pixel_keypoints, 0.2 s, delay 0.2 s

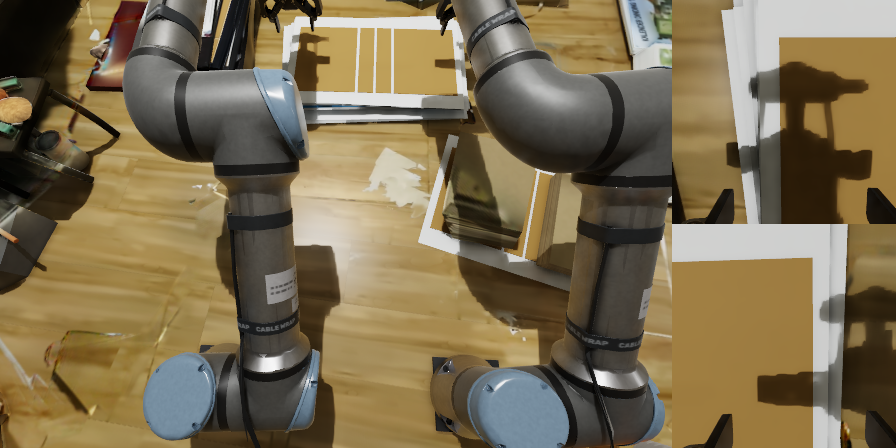R 318 -488 838, -3 35 94, 100 8 1, 88. L -105 -511 856, 8 35 93, 99 3 -10, 88. Camera 753, -3 -35 -94

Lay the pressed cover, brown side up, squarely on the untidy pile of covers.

R647138471603204475646210475 L449135476479201479440203479
